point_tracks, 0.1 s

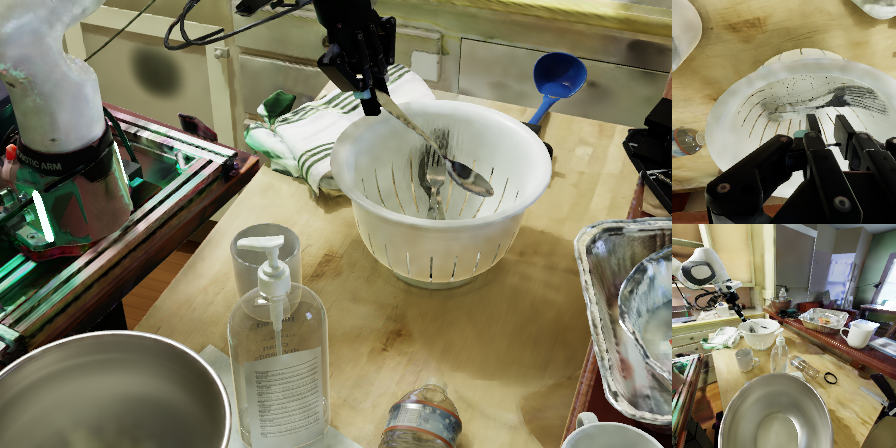R 49 -150 1261, 30 85 43, 57 -52 63, 20. Camera 873, -2 -78 -62
0: (347.1, 8.7, 1.209)
1: (366.8, 108.7, 1.248)
2: (384.9, 94.0, 1.273)

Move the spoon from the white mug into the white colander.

0: (346.6, 14.3, 1.213)
1: (370.8, 110.0, 1.258)
2: (379.8, 102.6, 1.271)
